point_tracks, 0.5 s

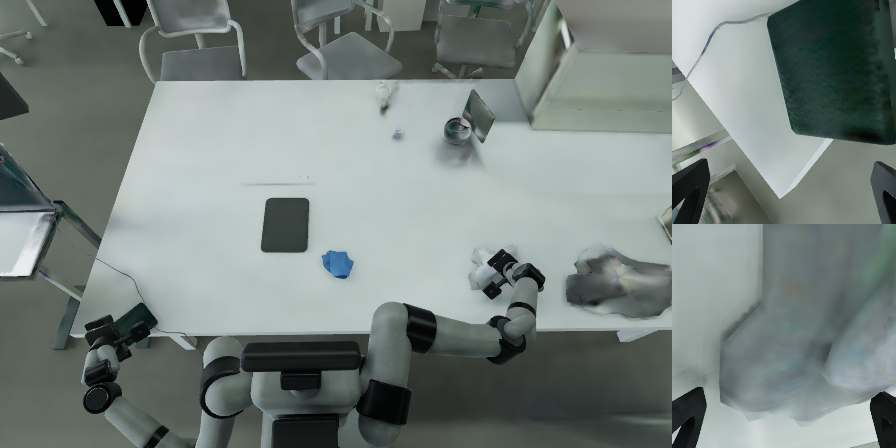R 572 154 1287, 24 7 97, -68 -70 22, 89. L -637 309 1104, -31 -15 94, 31 92 25, 88. Camera 1193, 1 -53 -85
0: (514.7, 271.7, 1.171)
1: (520.1, 281.9, 1.275)
2: (494.6, 258.2, 1.299)
10: (102.9, 351.1, 0.991)
11: (122.2, 347.7, 1.117)
12: (105.1, 315.6, 1.090)

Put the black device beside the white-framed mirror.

0: (514.7, 271.8, 1.171)
1: (520.1, 282.1, 1.275)
2: (494.5, 258.2, 1.299)
10: (111.7, 384.4, 1.000)
11: (125.2, 362.6, 1.127)
12: (106.3, 338.0, 1.067)
